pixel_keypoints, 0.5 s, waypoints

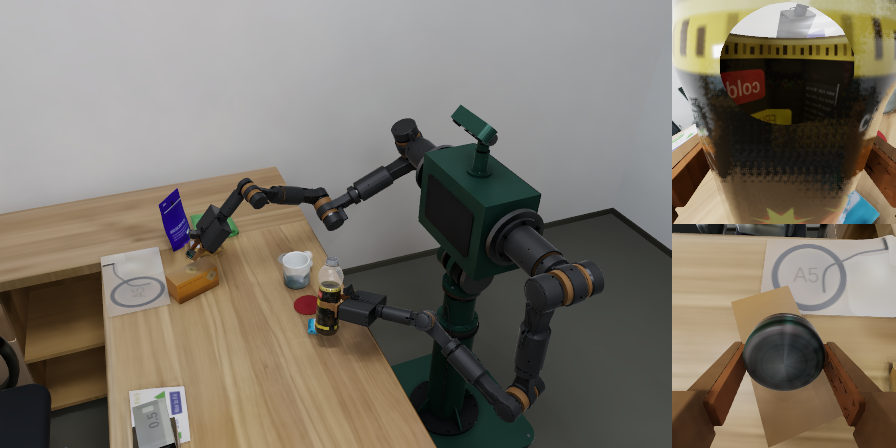R -452 92 1940, -62 75 21, -38 -52 76, 40. L -18 218 1751, -90 -15 40, 42 -24 87, 67. Base. Head 0 48. Camera 1314, 0 -83 -56

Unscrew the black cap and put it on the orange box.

R381501500360546508359540492 L514594524486570520476579544 E500499
